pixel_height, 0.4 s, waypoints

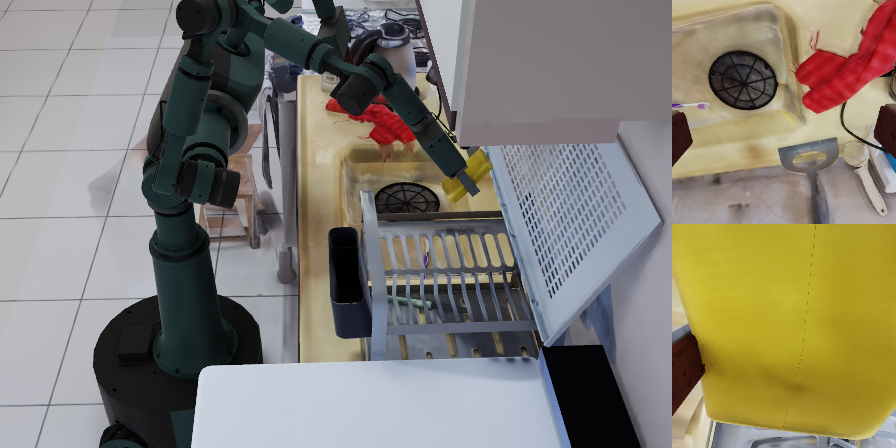R 238 925 1230, 60 80 -6, 16 -19 -97, 70. L 29 1042 1820, 30 95 -3, 13 -1 99, 86. Base. Head 20 49. Camera 1270, 0 64 77, 100 0 0

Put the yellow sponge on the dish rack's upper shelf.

R456220269518504520494 L348073228 B500500500 E500500
